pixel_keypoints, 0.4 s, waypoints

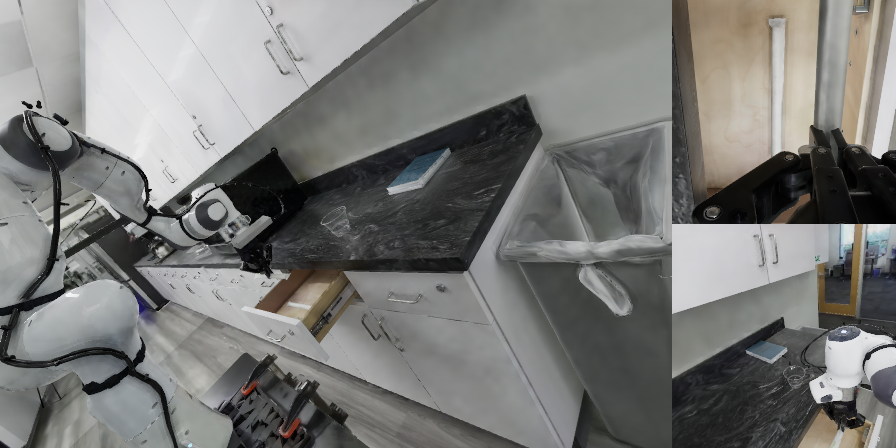R -218 167 1071, 53 80 29, -59 59 -55, 8. Camera 382, -53 -79 -30

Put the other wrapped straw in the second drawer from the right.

R431575543454611541450616546
